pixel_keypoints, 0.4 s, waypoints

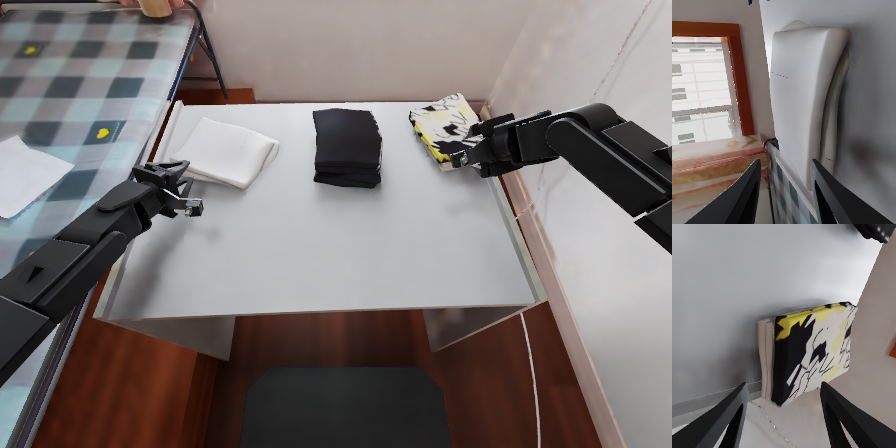R 291 -154 632, -16 -12 98, -29 -94 -16, 57. L -321 -111 640, 32 -60 73, -12 74 66, 39. Base. Camera 572, 0 -50 -86

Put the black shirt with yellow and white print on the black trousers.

R697371516657412514648356512 L307469500354442503348403497
